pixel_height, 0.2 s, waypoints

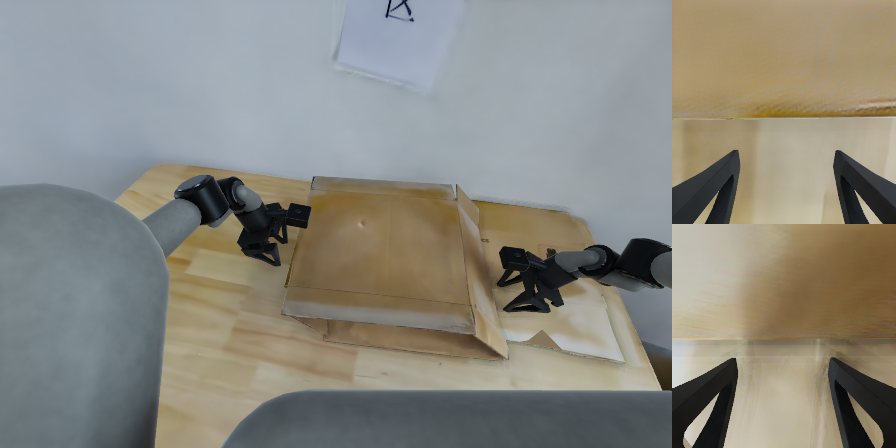R 373 615 378, -49 87 6, 13 1 99, 60. L -113 556 448, 35 94 -4, -14 1 -99, 59. Base. Camera 644, 1 72 69, 100 -1 0

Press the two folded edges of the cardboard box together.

R507292033502501500501 L279251087500500500501
